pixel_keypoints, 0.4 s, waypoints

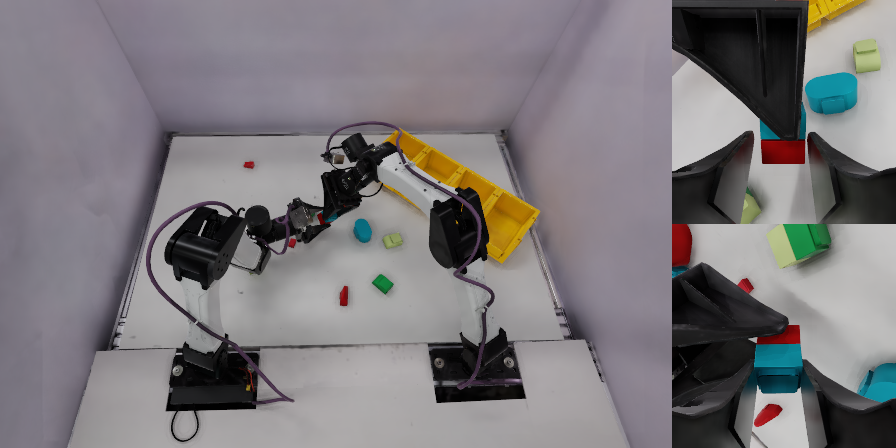R -16 -29 991, -62 40 67, 69 -11 71, 31. L -35 -19 998, 91 -33 24, 38 90 -20, 46. Camera 931, 1 -51 -86

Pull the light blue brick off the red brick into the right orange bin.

R528449485494479498500479476 L445512500492508499482471501
